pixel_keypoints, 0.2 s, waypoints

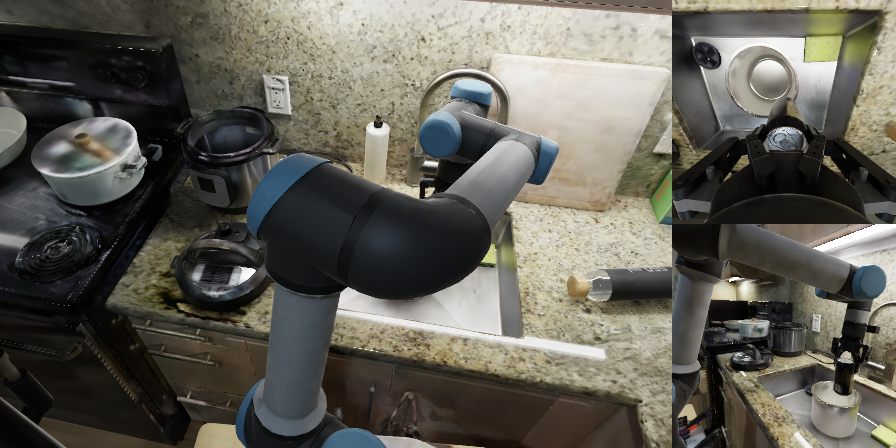R 247 -16 1014, -4 81 58, 98 14 -14, 62. Camera 849, -1 -69 -72

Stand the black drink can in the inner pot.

R590405551573471545592474551
